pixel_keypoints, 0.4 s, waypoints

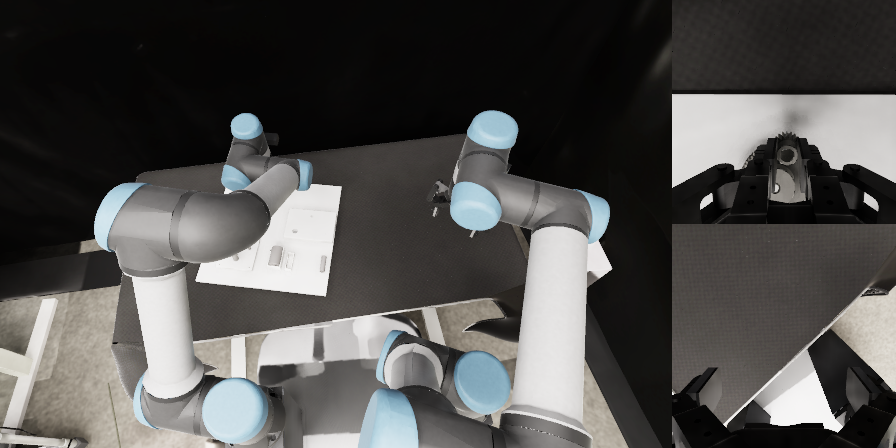R 267 -4 904, 3 53 85, 80 50 -34, 85. L -217 -135 1287, 4 40 92, 99 9 -9, 14. Camera 1085, -2 -51 -86

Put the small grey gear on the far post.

L427402509437437505431436504
